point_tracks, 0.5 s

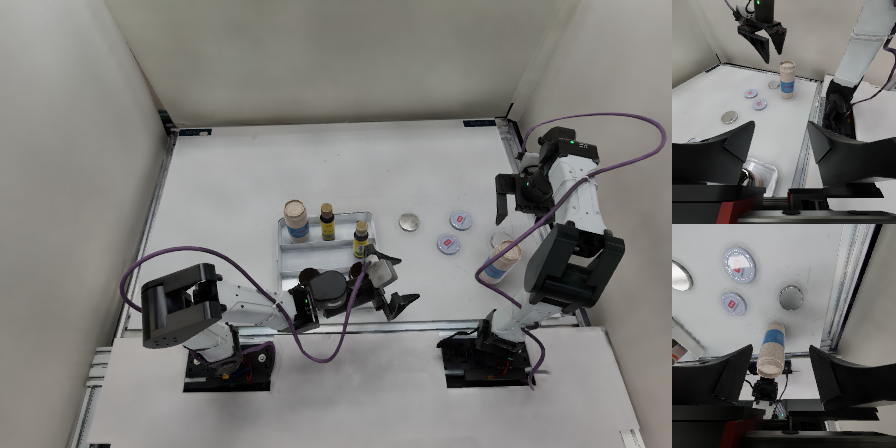R 440 -8 917, 2 34 94, 100 7 -5, 86. L 150 118 820, 93 -33 18, 37 79 -48, 85. Camera 950, -2 -51 -86
0: (541.6, 200.8, 0.804)
1: (495.2, 219.0, 0.920)
2: (539.7, 222.1, 0.915)
10: (354.5, 298.4, 0.799)
11: (416.9, 299.9, 0.795)
12: (394.5, 258.0, 0.845)

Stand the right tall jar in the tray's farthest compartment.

0: (554.4, 229.5, 0.733)
1: (498.5, 241.0, 0.847)
2: (543.3, 235.0, 0.855)
10: (354.4, 298.4, 0.799)
11: (416.9, 300.1, 0.795)
12: (394.4, 257.8, 0.846)
